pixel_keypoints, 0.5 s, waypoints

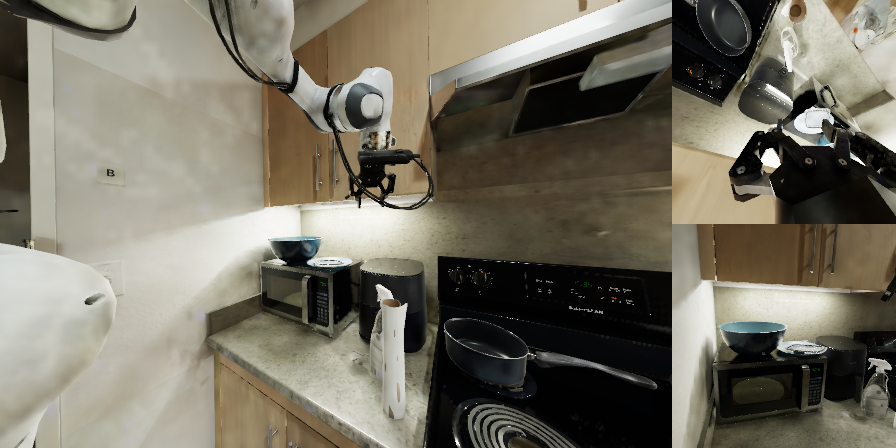R 112 -60 609, 4 89 46, -99 9 -7, 71. Camera 483, -2 -100 0

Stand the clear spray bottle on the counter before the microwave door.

R540450498553505484523508470
